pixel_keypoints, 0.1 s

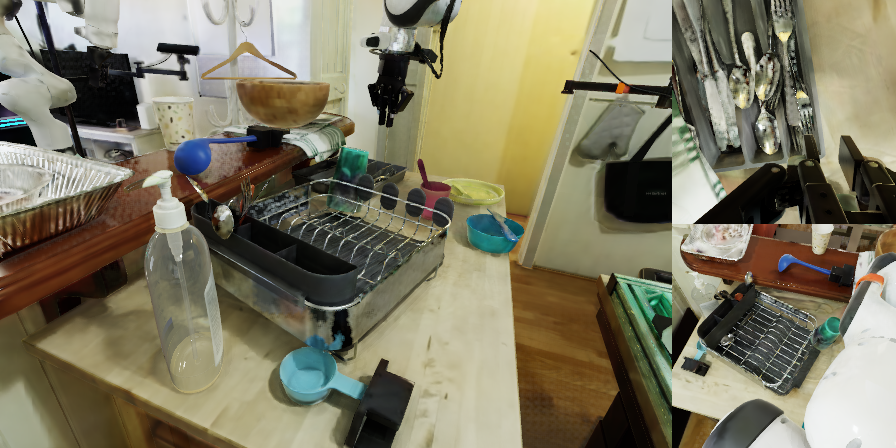R 133 -273 928, -6 86 51, 68 41 -61, 19. Camera 380, 4 -90 -44

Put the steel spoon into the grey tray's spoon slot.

R560271450551346449559349450
